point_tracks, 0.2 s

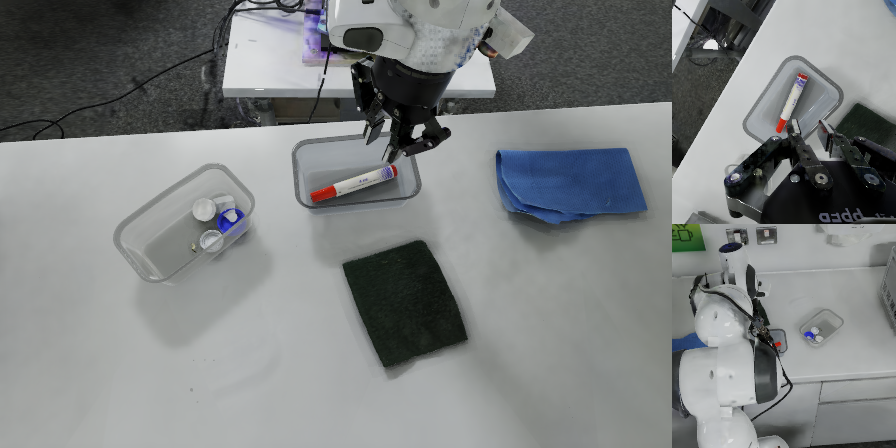R 56 -97 529, -14 41 90, 66 72 -22, 29. Camera 552, 0 -46 -89
0: (410.2, 74.5, 0.421)
1: (367.9, 131.4, 0.535)
2: (395.3, 158.5, 0.524)

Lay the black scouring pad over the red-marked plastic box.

0: (445.6, 109.0, 0.413)
1: (380.1, 158.4, 0.520)
2: (413.0, 183.6, 0.518)
